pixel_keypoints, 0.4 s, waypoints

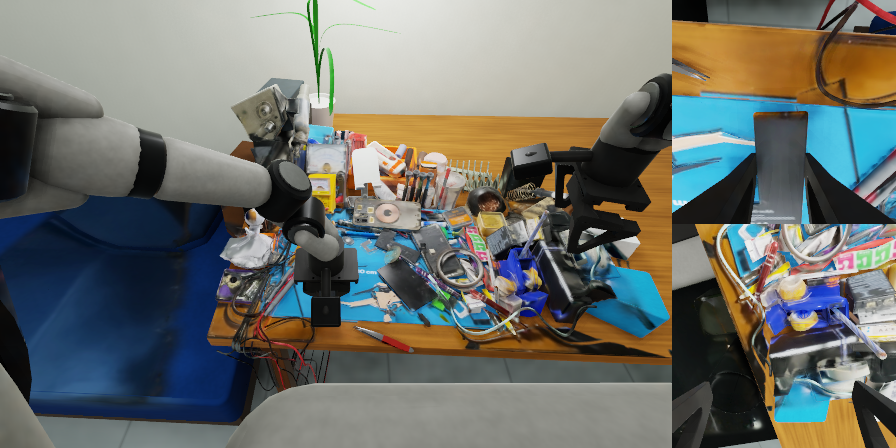R 332 -2 471, 1 69 73, 26 -70 66, 89. L -16 126 599, 0 70 71, -100 1 -1, 30. Base. Camera 561, 0 -69 -72

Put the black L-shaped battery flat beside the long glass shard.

R784392500 L503537516493601512513597517 B500500500
